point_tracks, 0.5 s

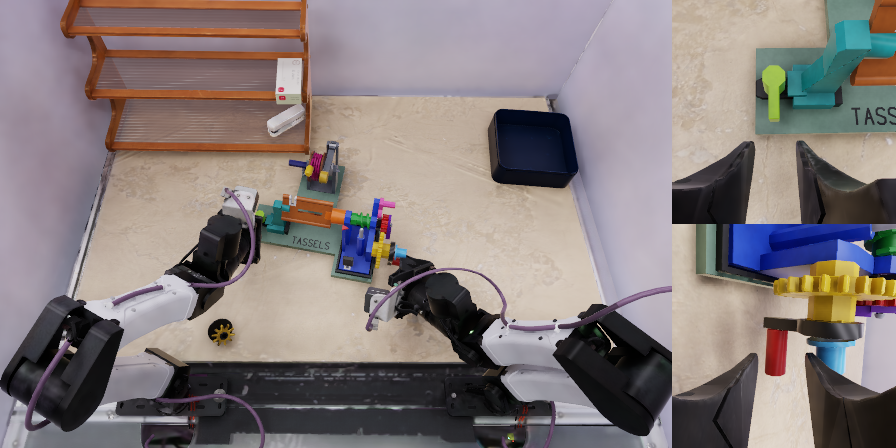R 135 89 991, -56 -41 72, 4 -88 -47, 35. L -178 21 1006, 18 -49 85, 98 19 -10, 32. Camera 966, 1 -48 -88
0: (443.7, 297.9, 0.904)
1: (400.3, 278.6, 1.003)
2: (403.1, 256.2, 0.978)
10: (229.2, 267.2, 0.904)
11: (262.3, 236.6, 1.003)
12: (238.4, 232.0, 1.008)

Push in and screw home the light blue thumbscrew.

0: (443.4, 293.2, 0.896)
1: (398.6, 270.5, 0.991)
2: (403.1, 247.9, 0.962)
10: (229.1, 267.1, 0.904)
11: (262.3, 236.7, 1.003)
12: (238.4, 232.0, 1.008)
